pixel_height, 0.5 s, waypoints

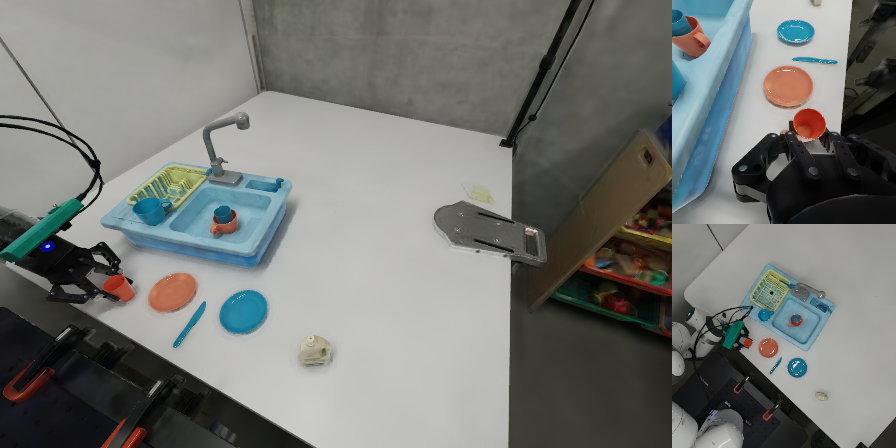R -459 531 328, 67 73 -10, -15 0 -99, 38. Camera 563, 1 71 71, 100 -1 0

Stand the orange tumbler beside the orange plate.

R120290031500500501532
